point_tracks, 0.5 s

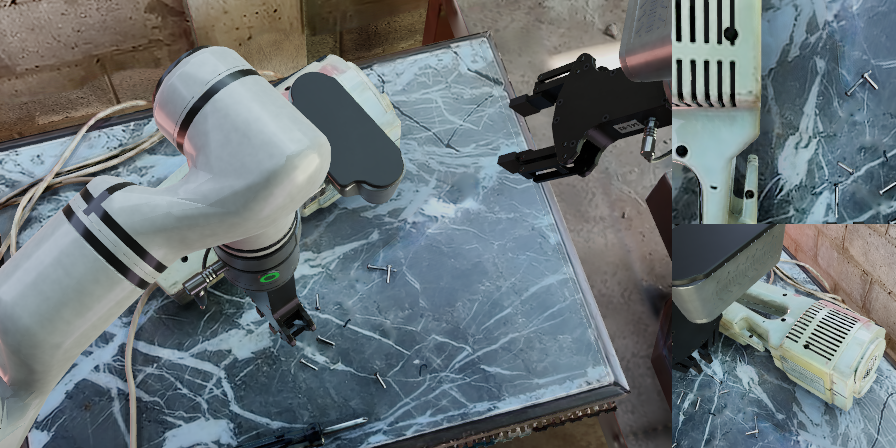R 143 -70 716, -59 15 79, 24 -90 36, 45. L -52 75 786, -1 38 93, 62 73 -29, 13. Camera 790, 0 -38 -93
0: (661.2, 90.4, 0.621)
1: (516.7, 170.2, 0.704)
2: (531.6, 95.7, 0.728)
10: (263.9, 265.4, 0.674)
11: (285.3, 329.1, 0.781)
12: (261.4, 298.8, 0.790)

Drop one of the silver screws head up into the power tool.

0: (661.1, 90.9, 0.621)
1: (516.5, 171.0, 0.704)
2: (531.6, 95.6, 0.728)
10: (266.3, 272.1, 0.692)
11: (286.9, 332.6, 0.798)
12: (264.1, 303.6, 0.808)
